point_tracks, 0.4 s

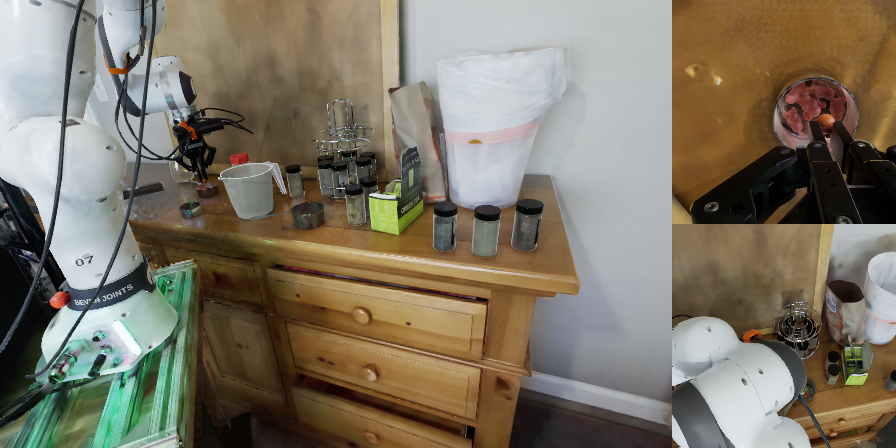R -427 -151 1104, 10 88 47, -77 37 -52, 11. Camera 373, -11 -89 -44
0: (191.2, 139.6, 1.048)
1: (207.1, 175.4, 1.113)
2: (197.5, 178.3, 1.096)

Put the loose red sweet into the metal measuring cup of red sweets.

0: (191.8, 139.4, 1.052)
1: (205.7, 176.0, 1.111)
2: (199.6, 177.7, 1.100)
